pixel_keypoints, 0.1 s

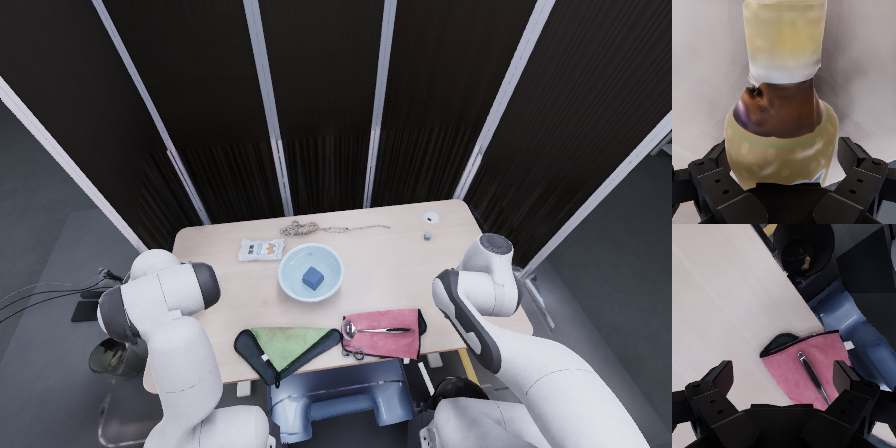R 357 245 944, 1 62 79, -49 69 -54, 85. L -595 276 1226, -35 39 85, -53 67 -52, 85. Camera 1149, 0 -62 -78

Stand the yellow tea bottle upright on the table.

R628593500620597502611643497 L349594498342618501360590496
